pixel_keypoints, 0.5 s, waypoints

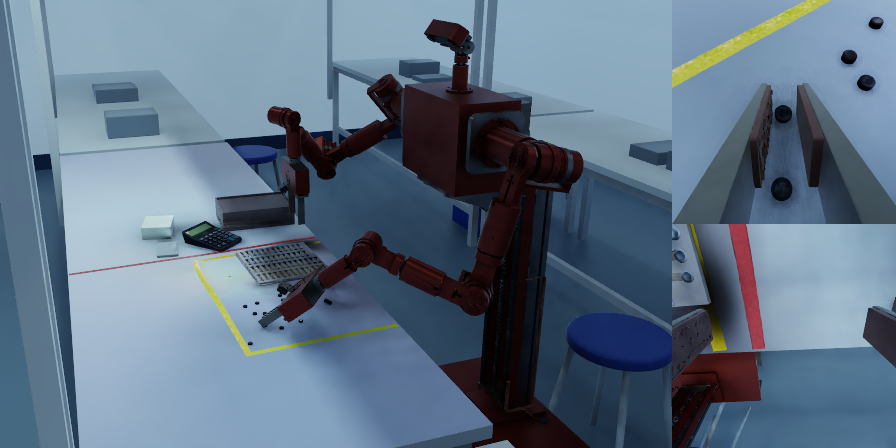R -122 -29 2317, 2 93 37, -32 -35 88, 94. L -165 227 1774, -74 52 43, 29 -33 90, 14. Camera 839, 0 -94 -34

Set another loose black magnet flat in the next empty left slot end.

R459431500466495500456477500 L467602499433636496429642502
